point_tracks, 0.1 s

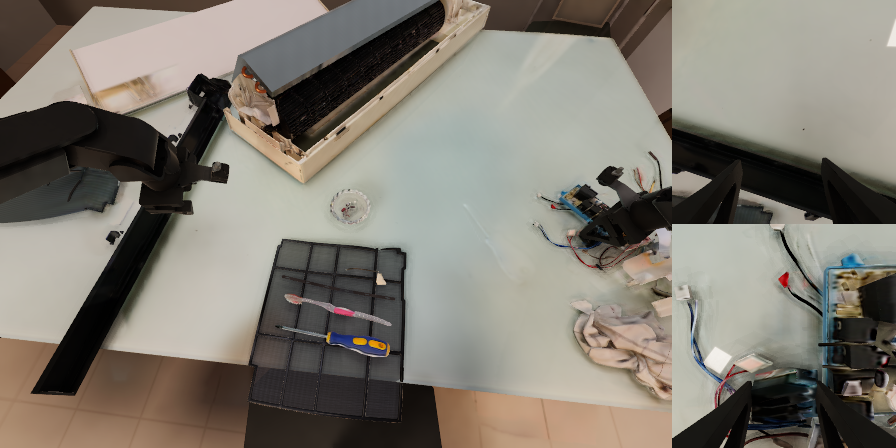R 546 9 632, -16 26 95, 85 -46 27, 47. L -279 -52 567, -1 30 95, 5 95 -30, 60. Base. Camera 582, 0 -50 -87
0: (662.0, 211.1, 0.518)
1: (584.2, 235.9, 0.623)
2: (603.7, 221.1, 0.641)
10: (152.5, 165.8, 0.452)
11: (186.7, 216.2, 0.555)
12: (190.8, 177.3, 0.578)
base: (0.000, 0.000, 0.000)

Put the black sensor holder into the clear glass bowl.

0: (653.2, 200.2, 0.519)
1: (577.4, 225.6, 0.625)
2: (595.3, 212.4, 0.642)
10: (152.5, 165.6, 0.452)
11: (186.8, 216.2, 0.555)
12: (190.8, 177.0, 0.578)
base: (0.000, 0.000, -0.001)
